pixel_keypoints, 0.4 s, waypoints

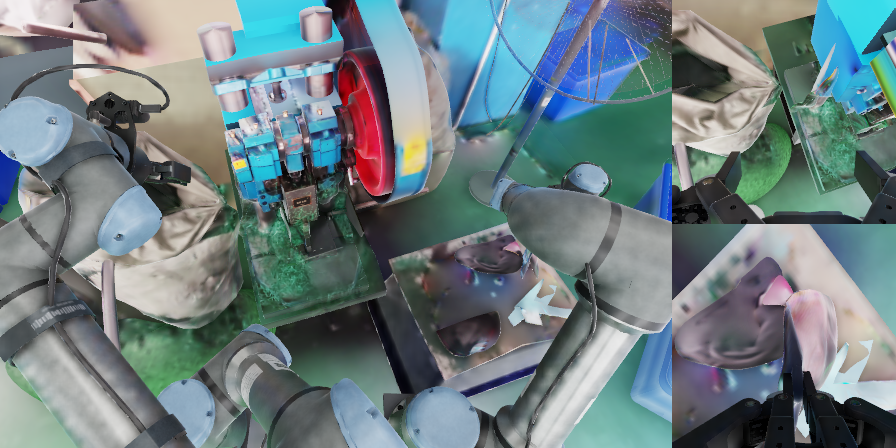R 581 62 1191, 0 54 84, 93 30 -19, 9. L -324 -81 753, 3 7 100, 100 0 -3, 87. Camera 1053, 0 -54 -84

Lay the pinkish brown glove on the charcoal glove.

R667498562651528556657531558 L291415500356435500297436500
